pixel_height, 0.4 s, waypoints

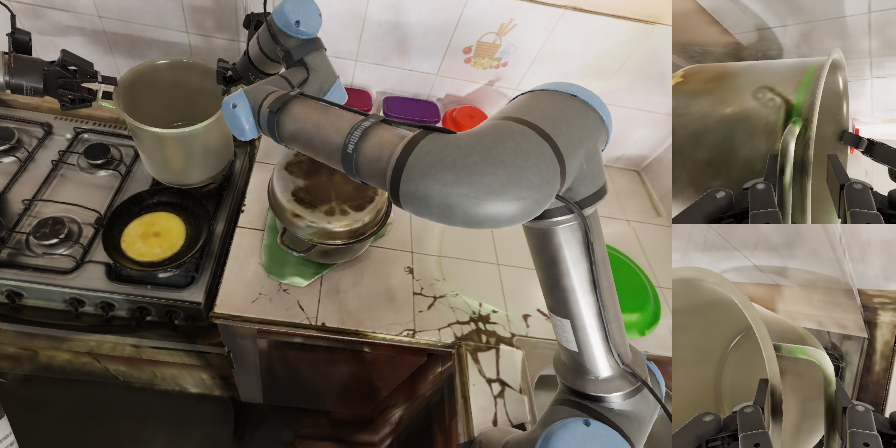R -153 596 758, -46 82 34, 89 42 17, 42. L -408 588 719, 86 36 37, 36 -93 7, 34. Camera 751, 11 81 57, 99 -13 0

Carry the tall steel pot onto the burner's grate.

R236097145500500500460 L112092154500500500501
